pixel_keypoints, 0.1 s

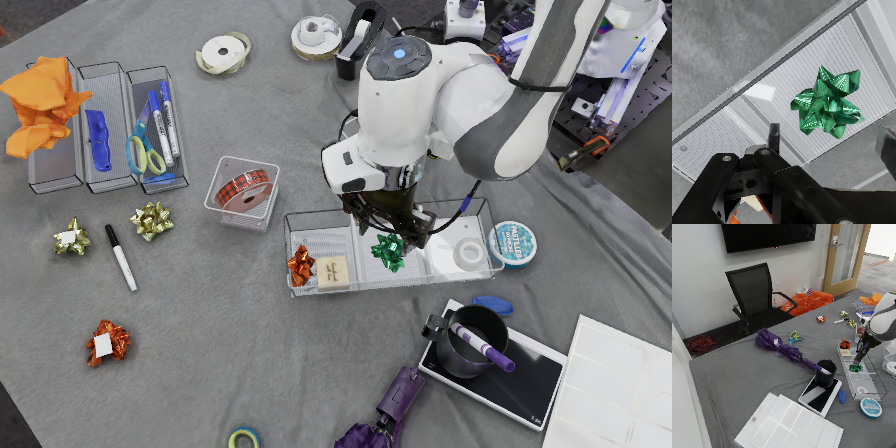R 76 24 885, 2 59 81, 84 42 -33, 72. Camera 863, 0 -45 -89

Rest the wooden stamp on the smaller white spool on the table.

R554427456521483462578521466
